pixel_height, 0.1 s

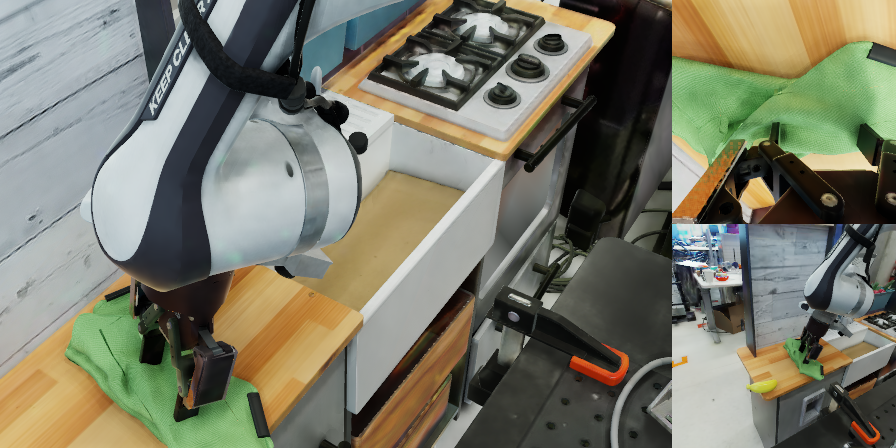R -151 641 493, -23 96 -16, 55 -1 -84, 68. Camera 665, 0 67 74, 100 0 0

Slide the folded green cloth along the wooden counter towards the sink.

R172397006503502498501
